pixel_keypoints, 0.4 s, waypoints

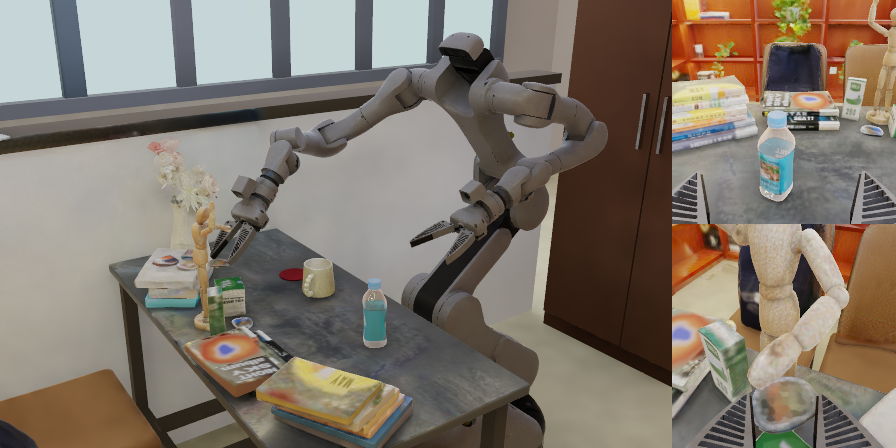R -294 84 1826, -44 81 -38, -83 -20 53, 51. L 238 68 1764, -76 53 -37, -57 -29 77, 119. Camera 868, 0 -94 -34

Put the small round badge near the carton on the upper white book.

R371495527345549538337538544 L627503500577528498612552502
